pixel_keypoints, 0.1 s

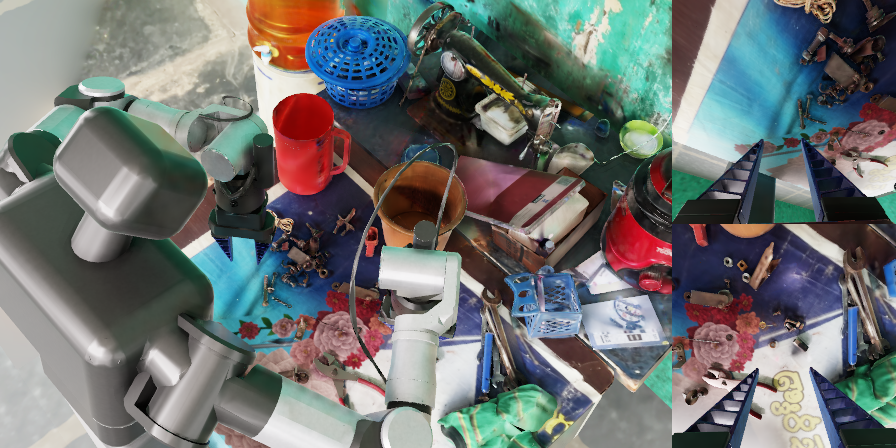R 144 196 1596, 6 38 92, 96 23 -15, 66. L -173 64 1694, -1 67 74, 99 11 -9, 50. Camera 1540, 0 -55 -83

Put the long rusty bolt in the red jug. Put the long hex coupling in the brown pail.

R599646512576678505606671516 L422481526434551520417552517
